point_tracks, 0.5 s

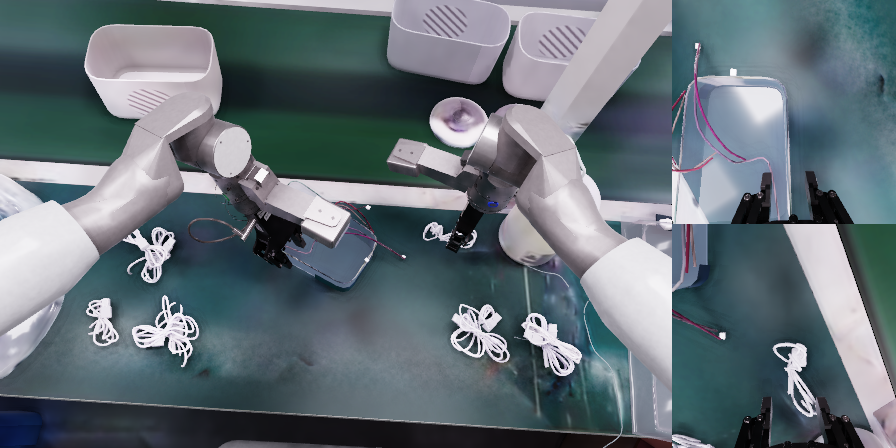R 198 15 905, -3 40 92, 50 -79 36, 41. L -67 42 857, 29 55 78, -50 79 -36, 31. Camera 868, 3 -40 -91
0: (479.8, 200.3, 0.795)
1: (451.6, 248.5, 0.894)
2: (467.8, 218.1, 0.916)
10: (260.4, 206.1, 0.763)
11: (282.8, 265.2, 0.848)
12: (300.6, 238.0, 0.866)

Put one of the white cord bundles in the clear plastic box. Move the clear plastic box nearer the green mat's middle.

0: (477.8, 202.0, 0.803)
1: (450.3, 249.5, 0.902)
2: (466.0, 219.8, 0.924)
10: (261.6, 210.0, 0.769)
11: (284.1, 267.9, 0.854)
12: (301.4, 241.4, 0.872)
